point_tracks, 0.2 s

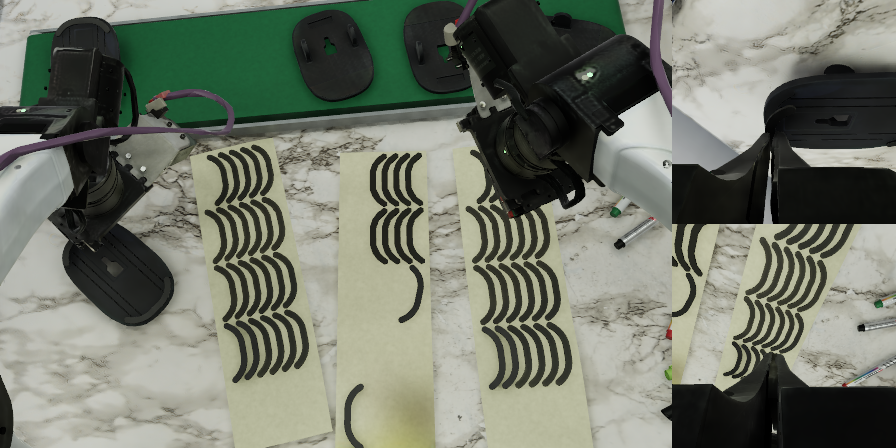R 172 -25 767, -3 9 100, 92 -40 7, 0. L -277 7 879, -14 20 97, 74 67 -3, 4. Camera 852, -9 -38 -92
0: (555.5, 178.6, 0.647)
1: (507.6, 201.4, 0.766)
2: (526.6, 193.1, 0.767)
10: (60.9, 206.5, 0.763)
11: (89.8, 237.9, 0.879)
12: (73.3, 222.9, 0.880)

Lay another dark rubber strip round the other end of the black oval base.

0: (555.4, 178.8, 0.647)
1: (507.6, 201.5, 0.766)
2: (526.5, 193.3, 0.767)
10: (64.0, 206.3, 0.771)
11: (90.5, 235.6, 0.887)
12: (77.1, 223.3, 0.888)
